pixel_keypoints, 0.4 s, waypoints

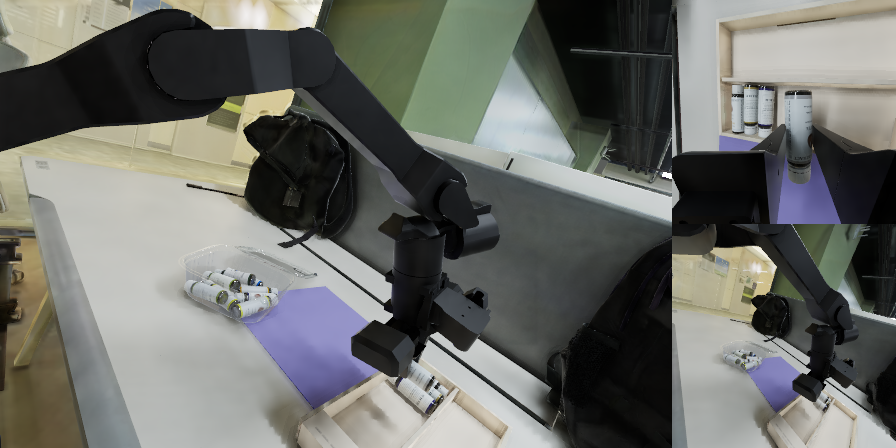R 98 186 439, 1 94 33, -65 26 -71, 18. Camera 329, 34 -91 -24

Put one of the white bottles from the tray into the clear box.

R579572492578685479570698509
